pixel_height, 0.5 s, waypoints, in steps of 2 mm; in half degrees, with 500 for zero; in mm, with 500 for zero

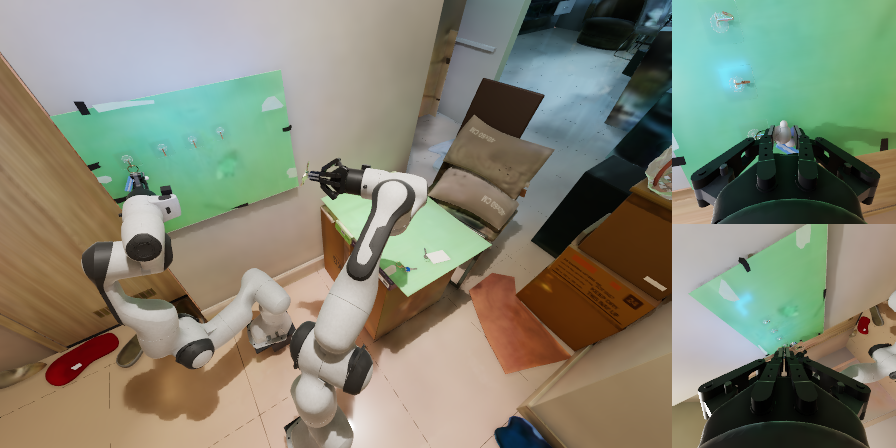R -67 502 681, -95 6 31, -9 89 -45, 3. L -602 522 679, -48 8 87, -10 98 -15, 30. Camera 1512, 0 72 69, 100 0 0

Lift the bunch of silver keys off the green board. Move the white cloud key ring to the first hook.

R315176505500500500498 L140177498503497500470
